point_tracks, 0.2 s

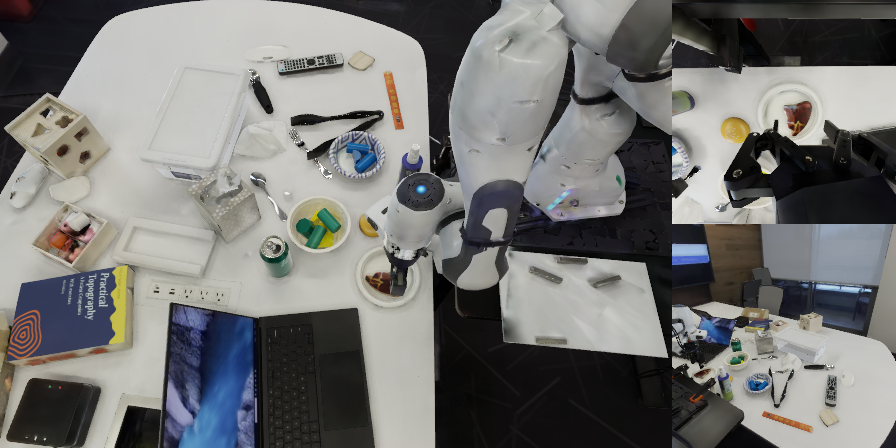R 133 105 970, 1 45 89, -10 89 -45, 79. Camera 994, 0 -45 -89
0: (402.4, 249.7, 0.863)
1: (396.6, 250.9, 0.992)
2: (394.8, 292.5, 0.948)

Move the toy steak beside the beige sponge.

0: (400.3, 256.5, 0.893)
1: (394.6, 257.1, 1.022)
2: (392.9, 297.4, 0.977)
